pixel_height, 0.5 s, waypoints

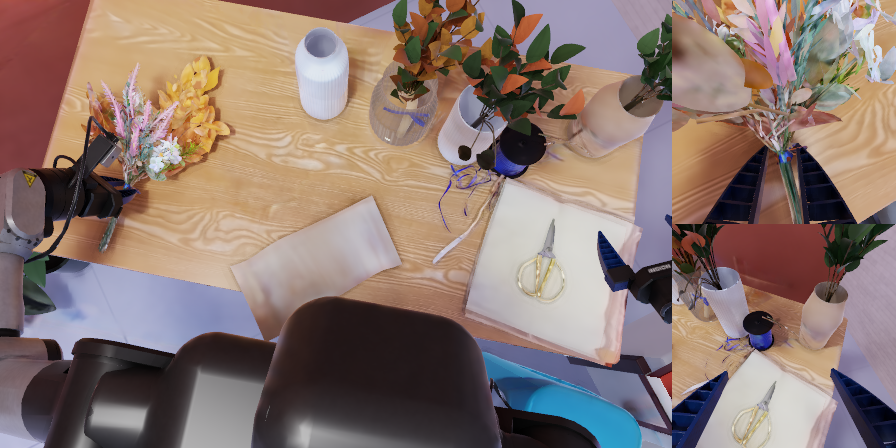R 456 880 145, -17 59 79, 97 -3 23, 102. L -405 1106 266, 35 90 27, 81 -14 -58, 26. Camera 1160, 0 98 18, 100 0 0

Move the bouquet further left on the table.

L130189030500500500474
